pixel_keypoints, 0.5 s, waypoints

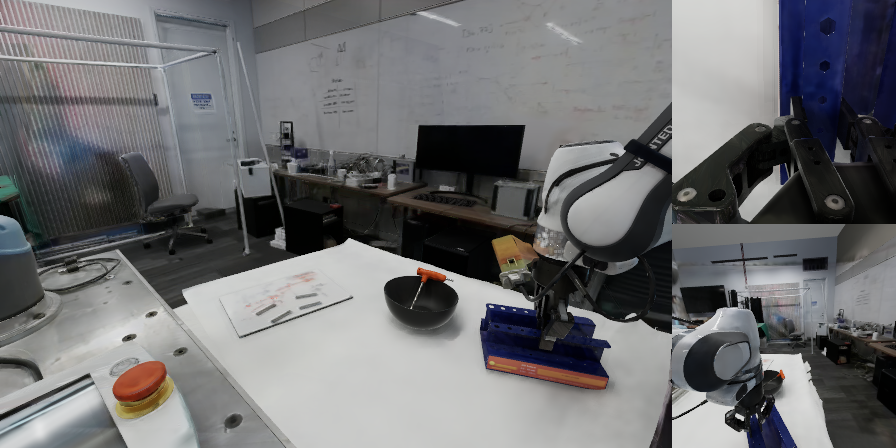R 377 206 598, 2 94 33, 31 -32 90, 26. Camera 472, -2 -95 -32

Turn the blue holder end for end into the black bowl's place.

R722573492714680476703647506
